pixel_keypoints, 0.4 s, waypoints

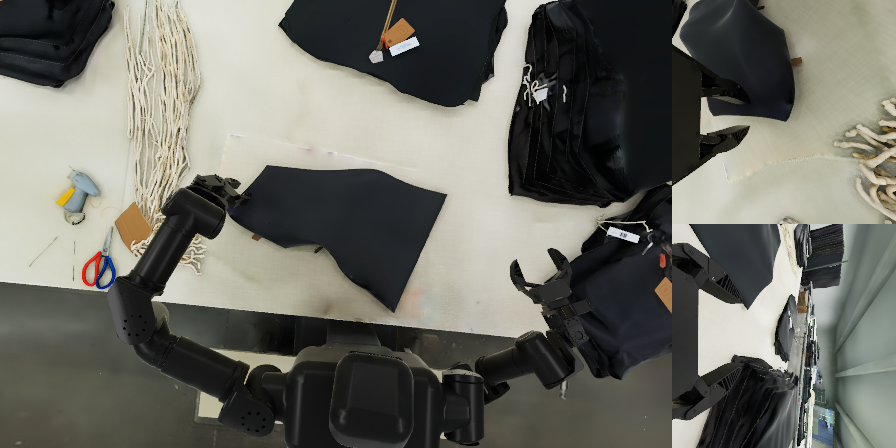R 523 69 1033, -30 -91 28, 95 -32 -1, 94. L -287 -102 1170, 27 -14 95, -71 -69 10, 40. Camera 1232, 1 -3 -100

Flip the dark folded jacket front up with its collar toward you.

L387455520401441518416462517
